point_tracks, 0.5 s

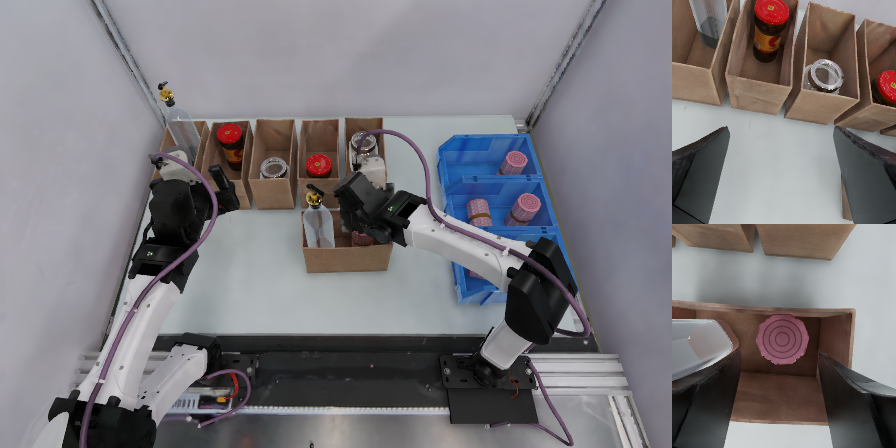R 65 -15 917, -5 -24 97, 100 -8 3, 65. L -266 -72 849, -5 -66 75, 97 -22 -12, 88. Camera 951, -2 -51 -86
0: (371.9, 231.3, 0.800)
1: (346.2, 219.1, 0.915)
2: (383.0, 216.1, 0.918)
10: (198.8, 227.6, 0.759)
11: (234.2, 183.9, 0.842)
12: (186.8, 195.4, 0.855)

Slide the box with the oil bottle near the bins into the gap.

0: (390.6, 235.5, 0.774)
1: (343.1, 237.5, 0.859)
2: (360.4, 218.3, 0.881)
10: (198.7, 227.5, 0.759)
11: (234.2, 183.8, 0.842)
12: (186.8, 195.4, 0.855)
